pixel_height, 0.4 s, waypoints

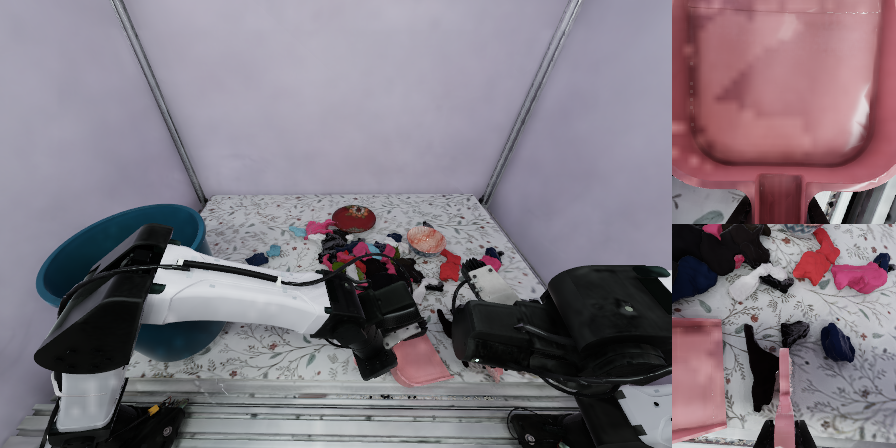R 258 411 220, 13 78 61, 94 -30 18, 7. L 81 531 212, 33 94 10, 29 0 -96, 25. Camera 579, -1 64 77, 100 1 0

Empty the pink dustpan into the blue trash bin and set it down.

R488318172498488518493 L378357047500500501475
